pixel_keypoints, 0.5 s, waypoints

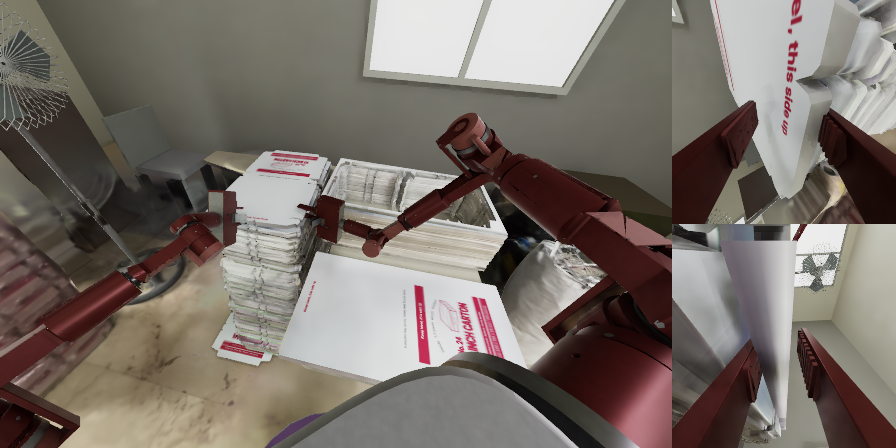R -126 -51 842, -90 -31 31, 6 -78 -62, 24. L -336 -29 791, -2 -11 99, -5 99 10, 44. Base. Head -28 40. Camera 693, 5 -76 -65

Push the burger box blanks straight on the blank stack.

R503496476473492485473473477 L387490498404499497404476500 B500500500 E500500
